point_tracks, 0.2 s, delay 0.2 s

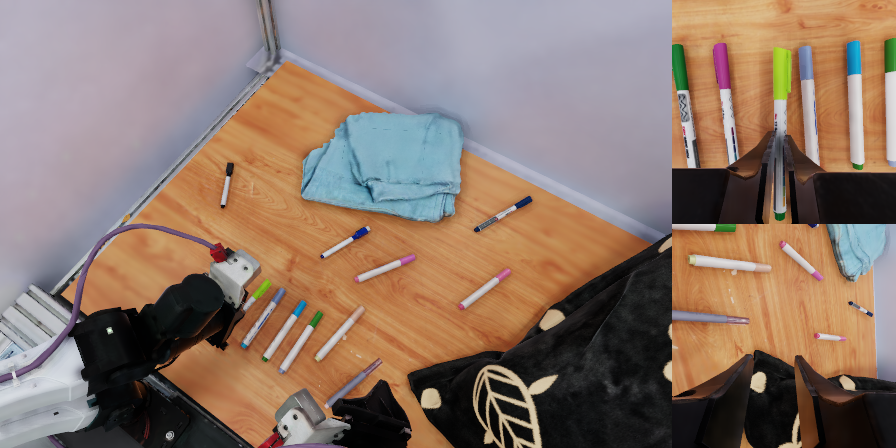R 48 229 579, -12 -52 85, 54 -75 -38, 32. L -164 147 733, 42 -17 89, 79 54 -27, 9. Camera 772, -1 -43 -90
0: (392.1, 487.7, 0.478)
1: (360.6, 406.7, 0.589)
2: (382.9, 383.2, 0.569)
10: (187.7, 339.6, 0.626)
11: (245.5, 316.1, 0.729)
12: (232.9, 305.7, 0.737)

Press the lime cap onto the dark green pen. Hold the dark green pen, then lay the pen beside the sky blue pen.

0: (392.1, 487.7, 0.478)
1: (360.8, 406.6, 0.589)
2: (382.7, 383.3, 0.569)
10: (196.8, 340.1, 0.658)
11: (247.0, 309.7, 0.762)
12: (238.1, 303.7, 0.766)
